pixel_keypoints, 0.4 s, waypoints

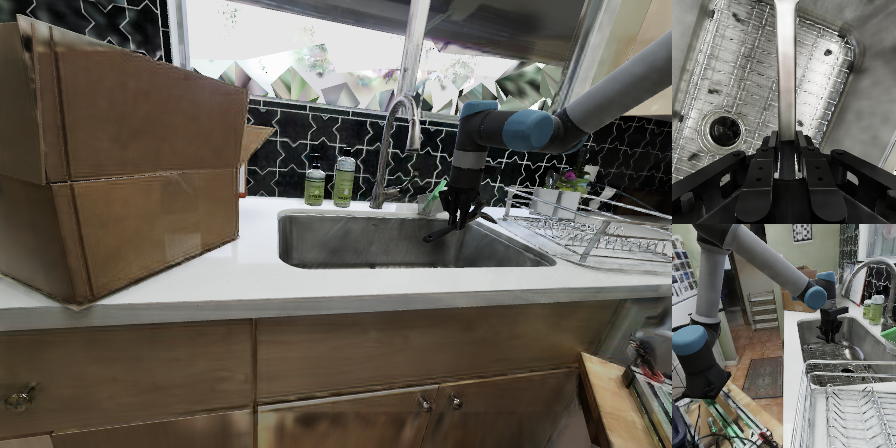R 330 -3 734, 0 92 39, 55 33 -77, 15. Camera 511, 10 -94 -33

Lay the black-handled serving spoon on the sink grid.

R612522574602574561609580578
